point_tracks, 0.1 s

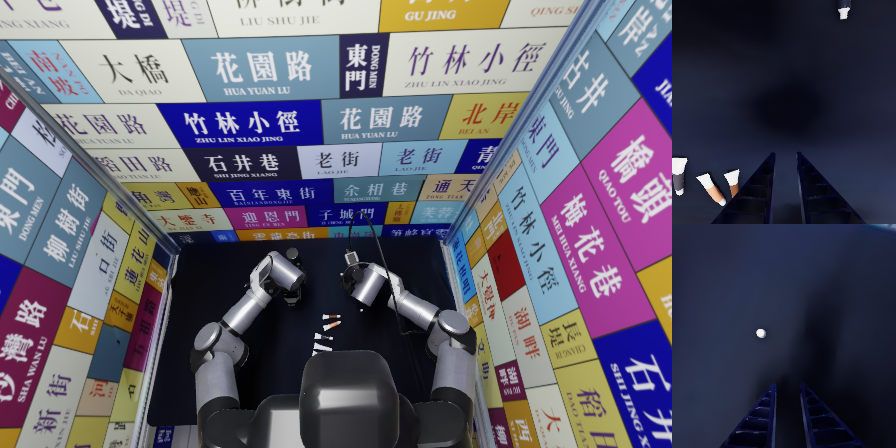R 69 212 1320, -16 5 99, 94 -29 17, 22. L -144 252 1266, 1 42 91, -7 -91 42, 20. Camera 1314, -1 -49 -87
0: (361.2, 283.0, 1.202)
1: (348.7, 281.1, 1.317)
2: (359.0, 277.5, 1.324)
10: (293.0, 284.1, 1.157)
11: (296.8, 287.1, 1.274)
12: (297.0, 298.0, 1.257)

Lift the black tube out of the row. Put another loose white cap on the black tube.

0: (355.4, 280.2, 1.219)
1: (343.8, 278.5, 1.334)
2: (353.9, 275.0, 1.341)
10: (276.4, 279.5, 1.183)
11: (281.4, 281.7, 1.302)
12: (281.7, 292.3, 1.287)
